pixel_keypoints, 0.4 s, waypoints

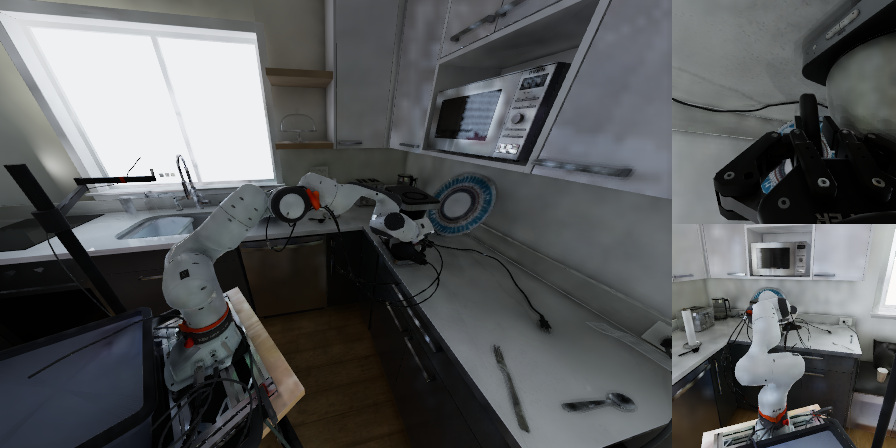R 419 96 901, 63 31 71, -65 -29 70, 28. Camera 619, 0 -89 -45

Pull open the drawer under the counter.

R572512415588527416574520431
